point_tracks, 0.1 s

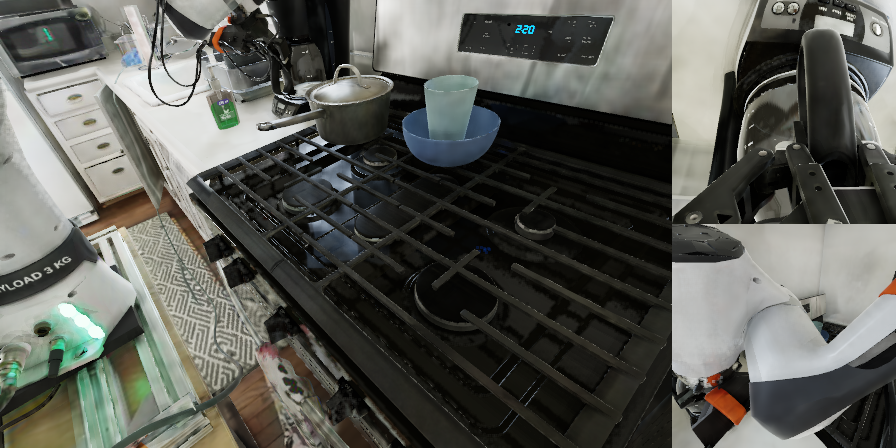R -146 -438 947, 45 38 81, -75 -33 57, 29. Camera 367, -13 -78 -62
0: (255.6, 28.7, 0.849)
1: (289.2, 65.8, 0.933)
2: (277.5, 64.6, 0.961)

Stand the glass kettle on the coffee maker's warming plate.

0: (255.6, 28.9, 0.849)
1: (292.6, 66.2, 0.926)
2: (274.4, 64.1, 0.968)
